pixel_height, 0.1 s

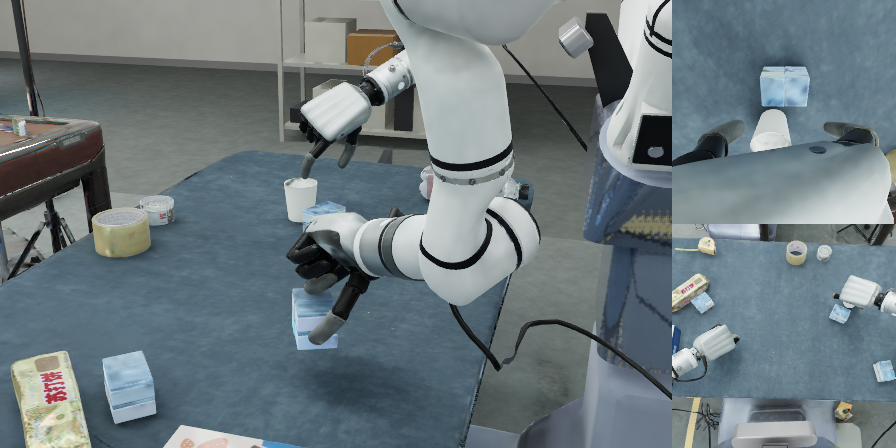R -20 353 1178, -19 97 17, -69 0 -73, 78, tips -2 82 137, -10 147 143, -16 84 81, -32 81 71, -50 77 73. L -25 395 716, -27 96 -5, -16 1 99, 63, tips 12 88 128, 29 141 143, 29 87 84, 40 81 67, 53 86 53. Camera 474, 0 36 93, 100 0 0

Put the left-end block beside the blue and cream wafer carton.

R325167120500500500506t500500500i500500500l500500500 L313334078502472499485t500500500
